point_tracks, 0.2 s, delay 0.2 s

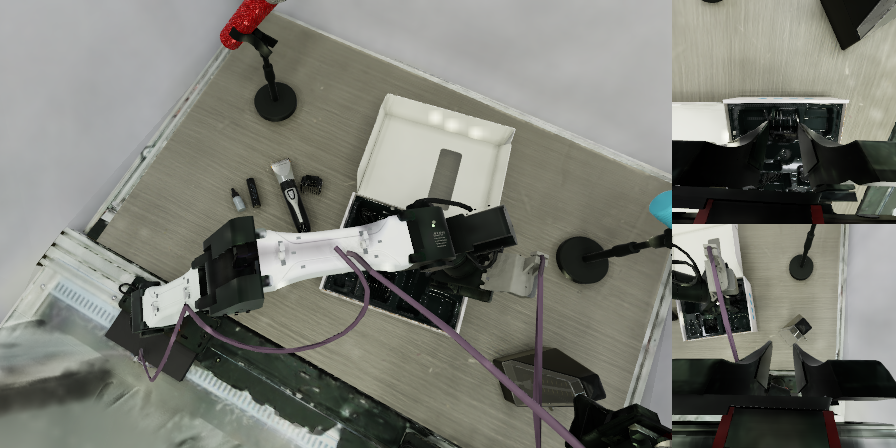R 320 229 441, 35 -48 81, 89 44 -12, 35. L 225 93 674, 57 41 72, -33 91 -25, 47. Camera 770, -1 -26 -97
0: (630.5, 527.4, 0.344)
1: (578.1, 401.8, 0.444)
2: (622.8, 424.9, 0.437)
10: (433.0, 251.4, 0.588)
11: (452.9, 291.3, 0.665)
12: (461.8, 257.4, 0.682)

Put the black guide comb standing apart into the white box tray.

0: (631.6, 527.6, 0.344)
1: (579.3, 401.8, 0.444)
2: (624.7, 425.4, 0.437)
10: (427.5, 254.4, 0.605)
11: (448.2, 291.5, 0.684)
12: (456.1, 260.6, 0.699)
